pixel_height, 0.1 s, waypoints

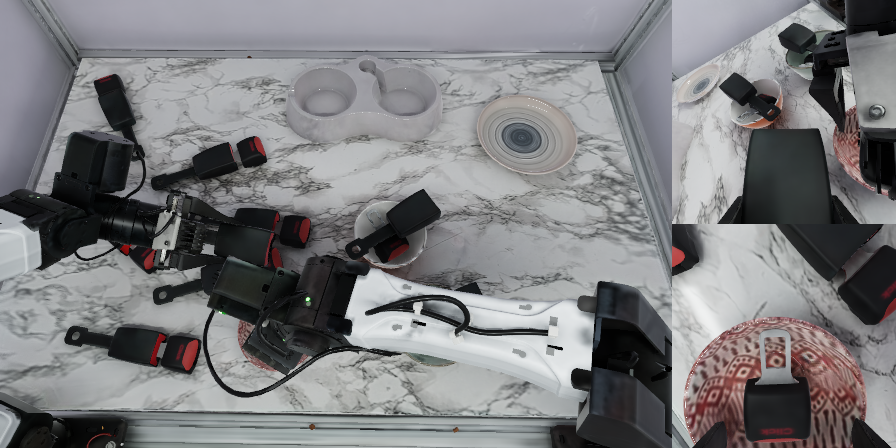R -83 637 158, -27 95 18, 50 -2 87, 72. L -152 567 254, 91 41 -3, -21 38 -90, 48. Camera 720, -1 90 44, 100 1 0

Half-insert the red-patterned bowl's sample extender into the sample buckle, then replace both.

R282332045498498500501 L229241153500499500457
